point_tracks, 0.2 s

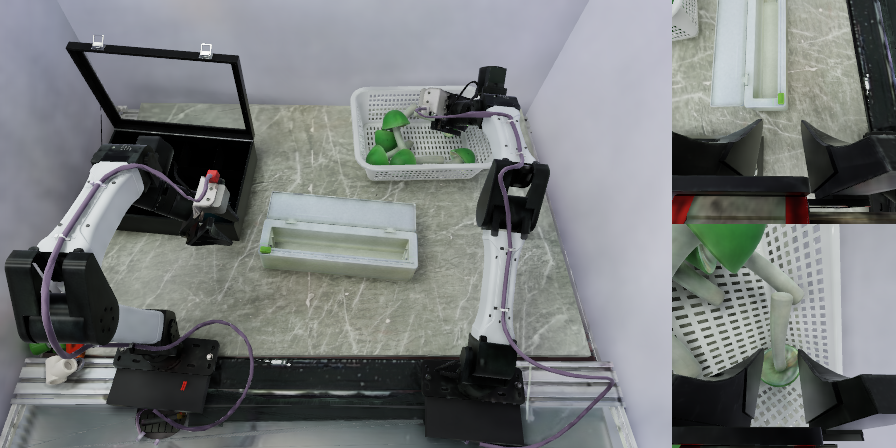R 270 -277 1152, -55 -18 82, 15 -98 -11, 42. L -205 9 862, 82 32 47, -9 89 -44, 49. Camera 939, 2 -50 -87
0: (478.1, 116.2, 1.054)
1: (438.3, 129.1, 1.155)
2: (442.7, 104.8, 1.148)
10: (168.1, 208.0, 0.805)
11: (226.6, 244.8, 0.847)
12: (233.6, 212.9, 0.877)

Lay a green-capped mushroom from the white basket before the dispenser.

0: (476.2, 116.2, 1.065)
1: (437.1, 129.0, 1.166)
2: (441.3, 105.1, 1.159)
10: (168.2, 208.0, 0.805)
11: (226.7, 244.7, 0.847)
12: (233.7, 212.8, 0.877)
